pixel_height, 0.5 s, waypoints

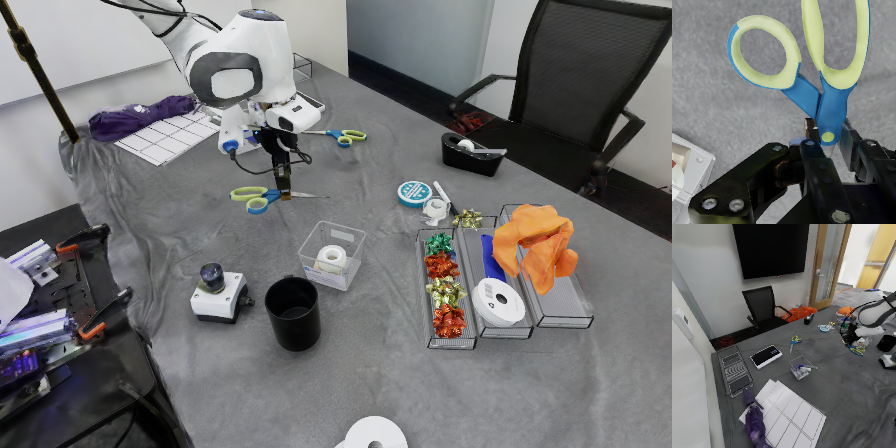R -134 533 691, -2 100 -2, -13 2 99, 21. Camera 617, -3 68 74, 100 5 0

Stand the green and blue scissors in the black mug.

R260204202494504569479
